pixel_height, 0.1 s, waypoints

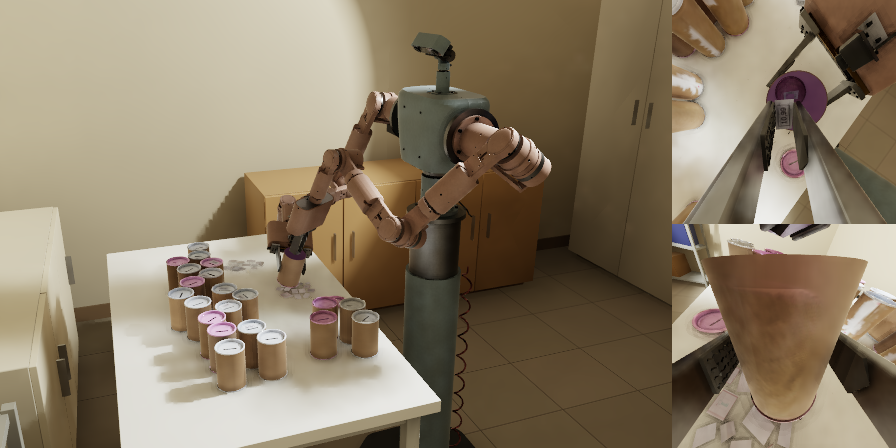R -138 818 1841, 9 37 -92, -96 -23 -19, 70. L -121 741 1814, -33 92 23, 57 0 82, 16. Camera 905, 0 34 94, 100 0 0

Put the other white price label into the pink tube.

R292268084500500500490 L296250150498501497493
